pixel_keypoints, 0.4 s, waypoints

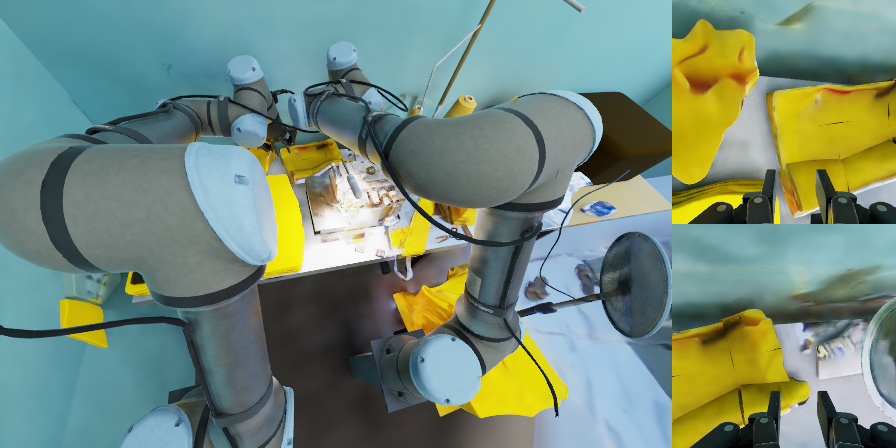R 33 -318 883, 7 28 96, 98 -18 -2, 32. L -184 -254 837, 8 28 96, 95 -30 0, 34. Camera 740, 10 -49 -86

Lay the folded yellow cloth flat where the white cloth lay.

R501350541493390522504387532 L416330347443372365422376371
